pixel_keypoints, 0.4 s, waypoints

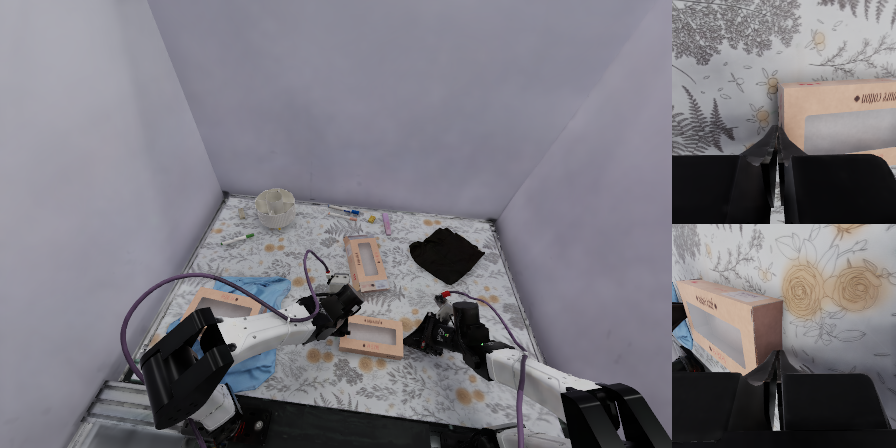R 202 331 760, -61 8 79, 69 55 48, 0. L 10 292 766, 19 21 96, 98 2 -20, 0. Camera 805, 3 -66 -75

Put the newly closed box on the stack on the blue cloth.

R607685486565664482568667484 L501659491516648487509648490
